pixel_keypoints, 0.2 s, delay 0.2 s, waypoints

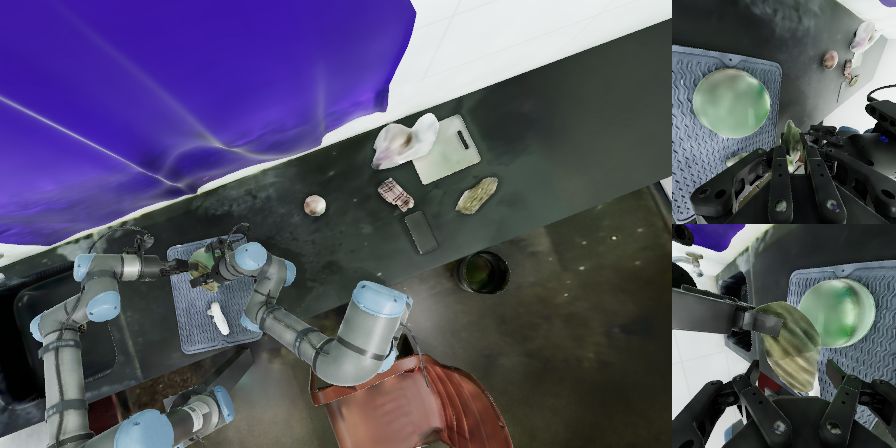R -431 190 1257, -66 33 67, 66 -18 73, 88. L -468 143 1246, 73 8 68, 66 -33 -68, 19. Camera 1444, 0 -11 -99

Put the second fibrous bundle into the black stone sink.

R396565468366585473392573469 L320565500360564505357566495
